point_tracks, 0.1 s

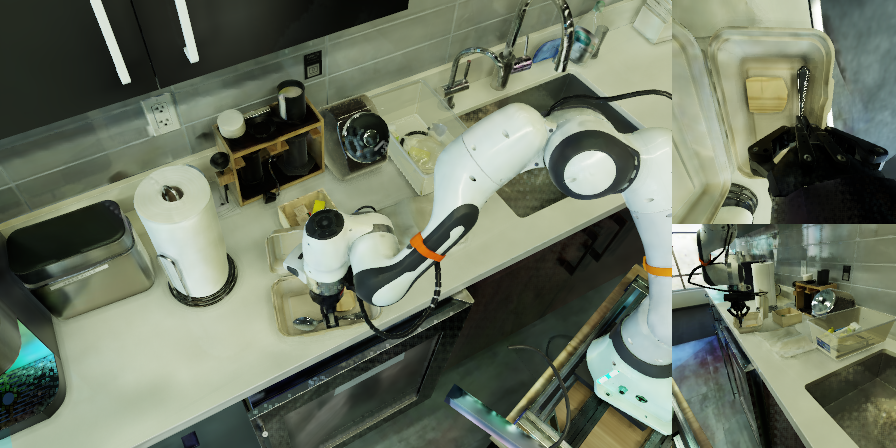R -19 212 1239, 0 62 79, 20 77 -61, 7. Camera 1164, 0 -59 -81
0: (326.7, 290.2, 1.145)
1: (326.4, 312.9, 1.247)
2: (328.6, 323.3, 1.231)

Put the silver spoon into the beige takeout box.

0: (324.6, 292.8, 1.154)
1: (324.7, 314.3, 1.258)
2: (326.4, 322.2, 1.246)
